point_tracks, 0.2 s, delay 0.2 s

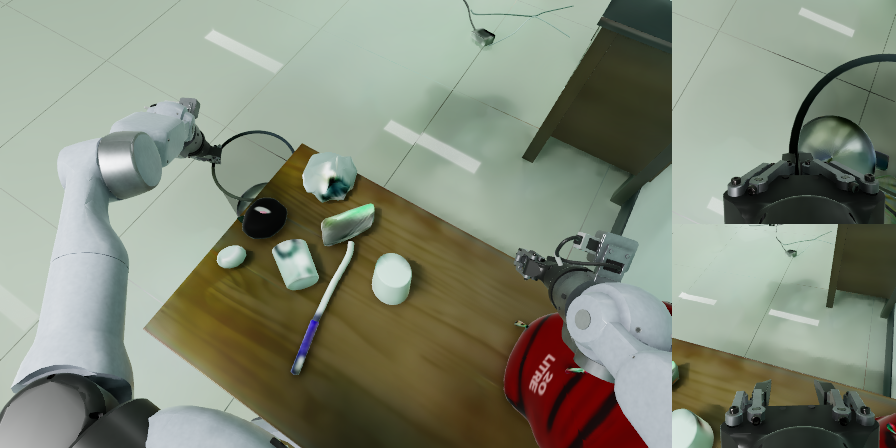R 344 54 791, 12 -20 97, 96 26 -6, 50. L -327 -172 1274, 12 15 98, 99 11 -13, 4. Camera 980, 0 -46 -89
0: (559.5, 277.1, 0.674)
1: (514.7, 250.0, 0.793)
2: (554.9, 260.7, 0.789)
10: (201.5, 149.2, 1.157)
11: (223.0, 162.8, 1.273)
12: (214.9, 162.1, 1.276)

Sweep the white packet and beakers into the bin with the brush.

0: (522.4, 278.2, 0.687)
1: (482.3, 250.3, 0.805)
2: (521.5, 260.4, 0.802)
10: (201.5, 149.2, 1.157)
11: (222.3, 162.8, 1.273)
12: (215.5, 162.1, 1.276)
